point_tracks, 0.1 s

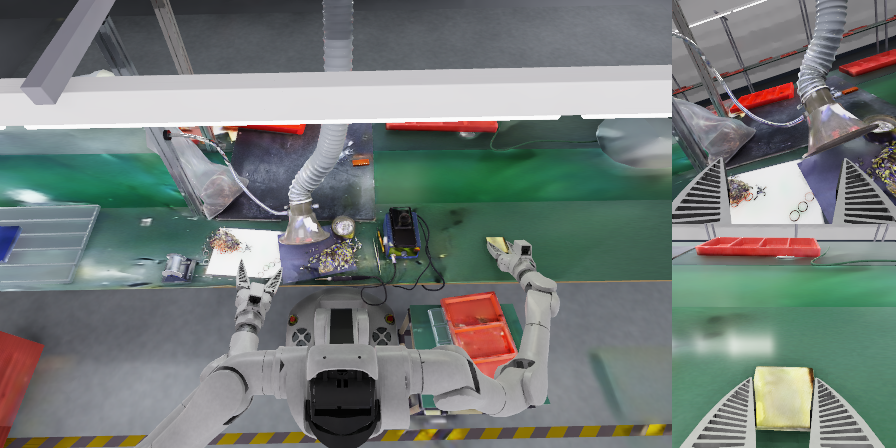R 645 82 1428, 1 -39 92, 100 -1 -1, 63. L -246 141 1178, 0 -63 78, 95 23 19, 119. Camera 1306, -2 -52 -86
0: (511.6, 259.0, 1.318)
1: (487.7, 244.7, 1.429)
2: (508.6, 244.5, 1.428)
10: (254.9, 295.6, 1.085)
11: (281.9, 271.2, 1.191)
12: (239.8, 262.4, 1.165)

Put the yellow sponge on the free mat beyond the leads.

0: (510.5, 259.2, 1.331)
1: (487.9, 245.1, 1.442)
2: (506.5, 244.9, 1.441)
